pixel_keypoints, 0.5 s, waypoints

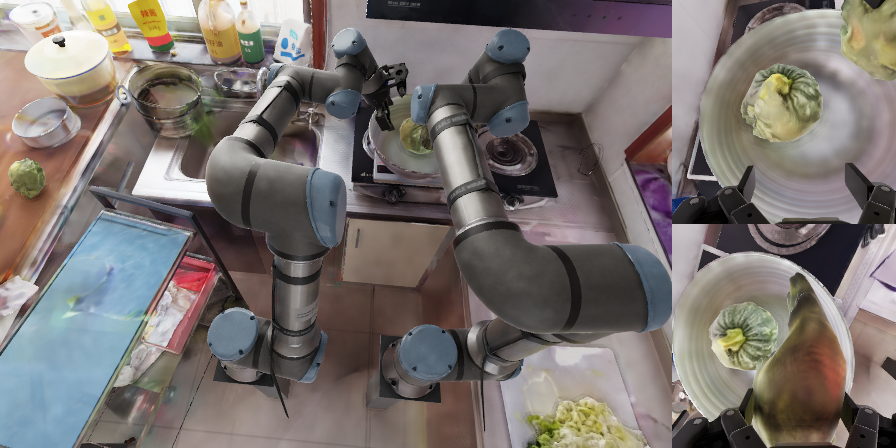R 302 -257 996, -11 28 95, 32 92 -23, 79. L 167 -322 1093, 45 31 84, -2 94 -34, 87. Camera 1055, 2 -51 -86

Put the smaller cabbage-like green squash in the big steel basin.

R621346569599366556606392566 L541305500555366499554318502
